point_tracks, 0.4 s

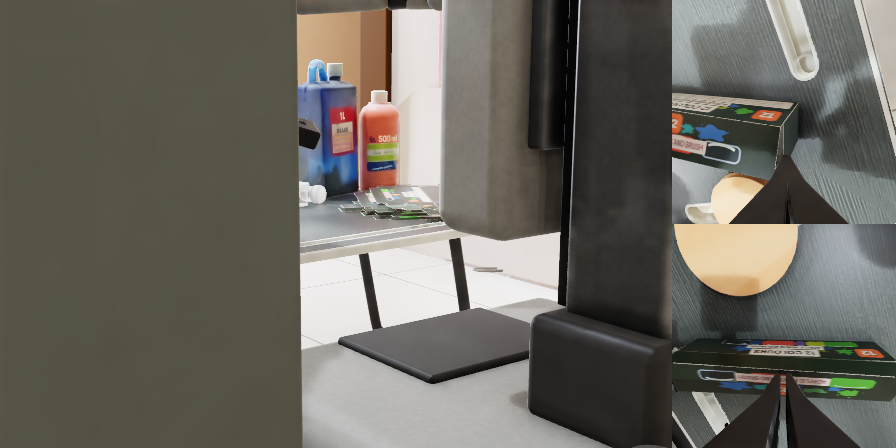R -141 -51 1243, -16 98 10, -28 -14 95, 3. L -123 -18 1160, 6 86 50, 26 47 -84, 0. Camera 247, 0 -98 -18
0: (242.5, 94.3, 1.231)
1: (230.7, 186.1, 1.232)
2: (227.6, 184.3, 1.254)
10: (224.4, 119.6, 1.100)
11: (237.2, 213.0, 1.152)
12: (234.5, 205.5, 1.169)

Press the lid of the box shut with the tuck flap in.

0: (243.2, 95.2, 1.230)
1: (232.0, 187.1, 1.230)
2: (228.7, 185.3, 1.254)
10: (224.3, 119.6, 1.100)
11: (237.2, 213.1, 1.152)
12: (234.5, 205.6, 1.168)
